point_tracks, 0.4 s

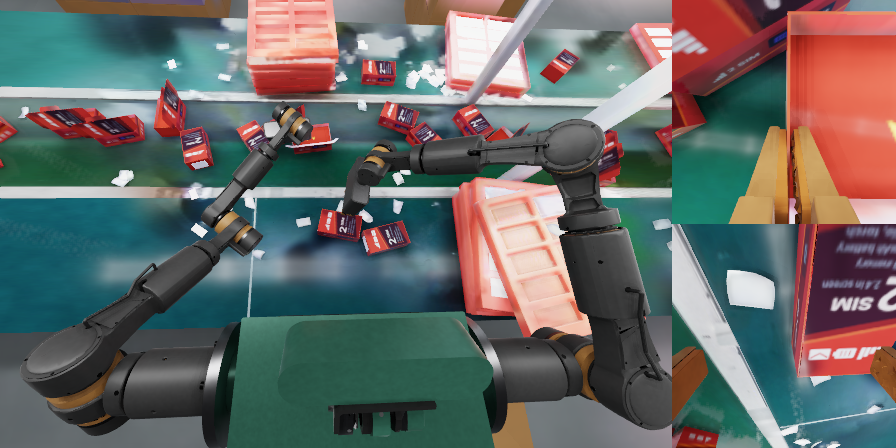R 31 -72 810, -28 32 90, -15 91 -38, 72. L -158 -305 911, -7 -8 99, 99 -14 6, 2. Camera 857, 5 -31 -95
0: (359.1, 184.3, 0.702)
1: (347.6, 189.5, 0.827)
2: (343.6, 214.5, 0.793)
10: (288.4, 130.2, 0.792)
11: (295.4, 139.6, 0.912)
12: (289.3, 140.3, 0.911)

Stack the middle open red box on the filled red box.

0: (374.6, 194.5, 0.683)
1: (358.3, 193.9, 0.806)
2: (355.1, 221.0, 0.780)
10: (288.4, 130.3, 0.792)
11: (295.1, 139.7, 0.912)
12: (289.6, 140.3, 0.911)
